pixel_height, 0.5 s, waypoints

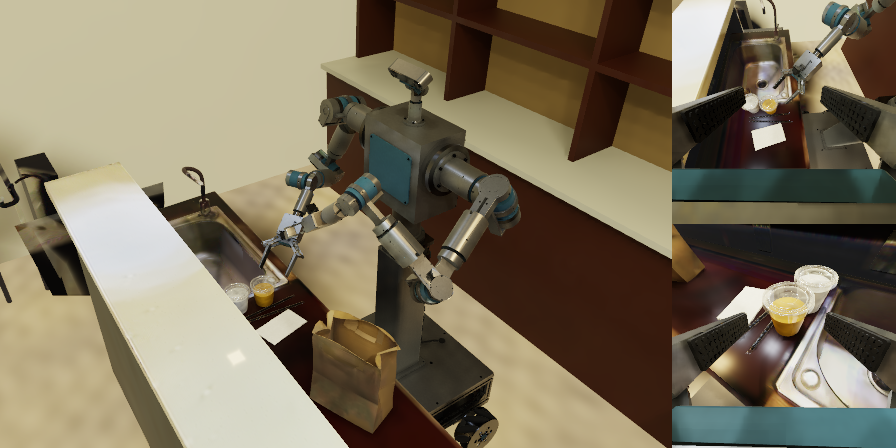R -214 1308 1617, -36 55 -75, -90 0 43, 93. L -104 1037 1479, -37 67 64, 87 0 50, 92. Base. Camera 1393, 0 56 83, 100 0 0

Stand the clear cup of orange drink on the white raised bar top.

R266291041501502500500 L301231356 B500500500
